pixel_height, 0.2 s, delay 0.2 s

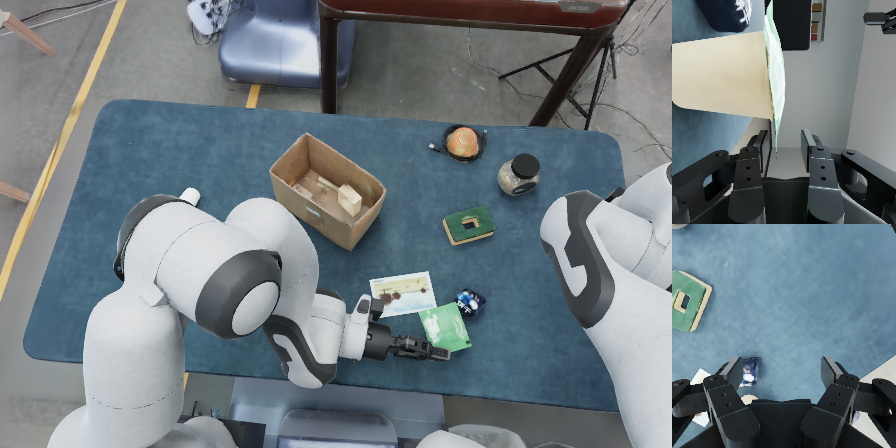R 453 848 288, -1 100 0, 70 1 -71, 70. L 223 1003 147, 98 5 -19, 5 -100 0, 30. Camera 1087, 1 92 40, 100 -1 0

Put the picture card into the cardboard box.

R571265240500500500501 L412350086500500500501
